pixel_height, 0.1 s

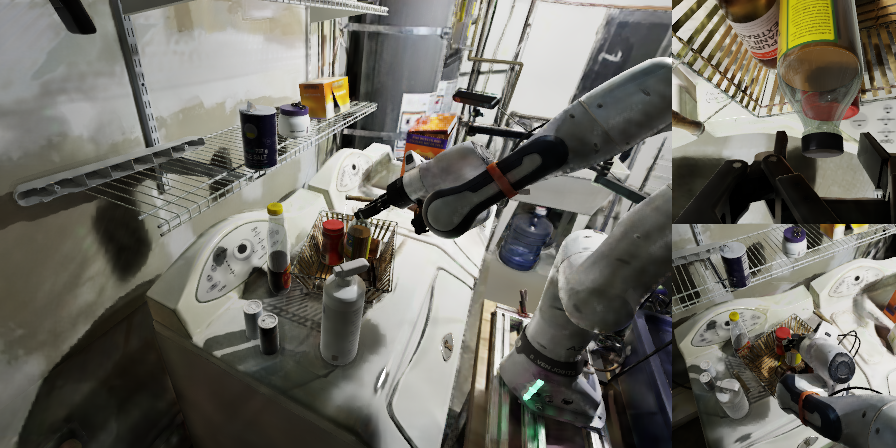R 98 436 772, -61 67 42, -57 0 -82, 53. Camera 628, 3 53 85, 100 -5 0

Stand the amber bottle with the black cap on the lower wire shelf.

R362213187500501500460
